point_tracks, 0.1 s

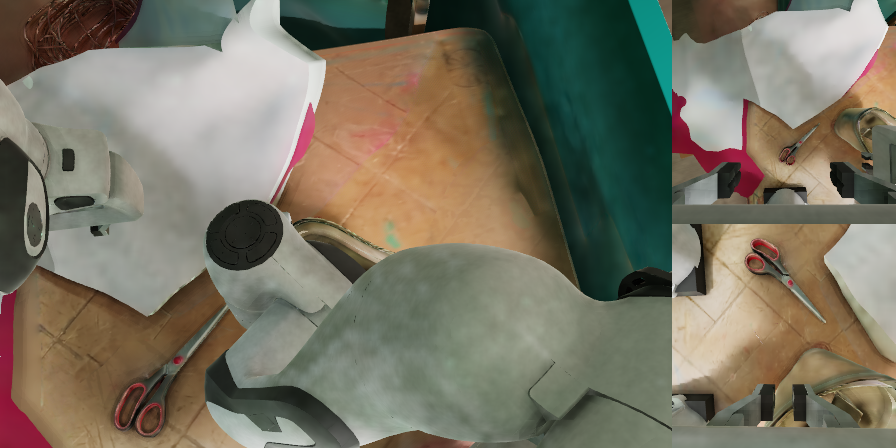R -61 119 932, 6 39 92, -14 -91 40, 14. L -284 7 790, -1 38 92, 99 -12 6, 78. Camera 1053, 0 -37 -93
0: (270.2, 292.8, 0.822)
1: (286.1, 338.4, 0.925)
2: (282.7, 310.7, 0.939)
10: (7.4, 178.8, 0.679)
11: (102.1, 225.0, 0.792)
12: (3.3, 236.9, 0.787)

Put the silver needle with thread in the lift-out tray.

0: (256.4, 312.3, 0.834)
1: (274.4, 354.3, 0.937)
2: (266.8, 327.7, 0.951)
